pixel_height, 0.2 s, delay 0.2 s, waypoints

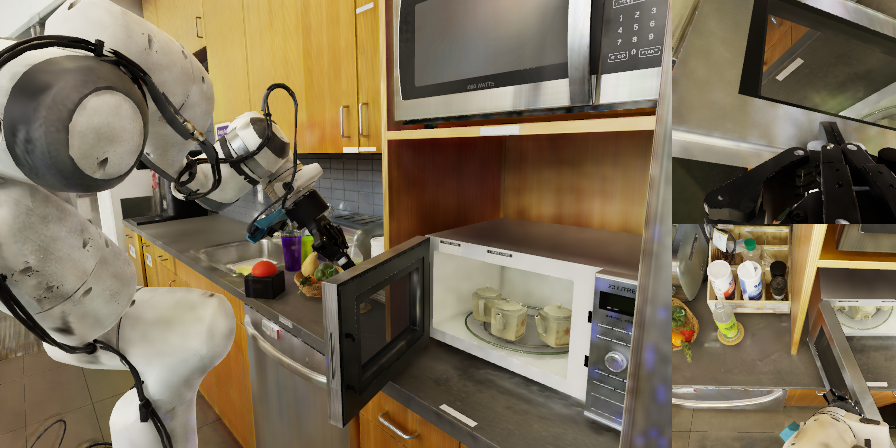R 19 236 778, 57 81 -15, 25 1 97, 0. Camera 504, -1 19 98, 100 4 0

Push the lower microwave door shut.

R380276261500495497501
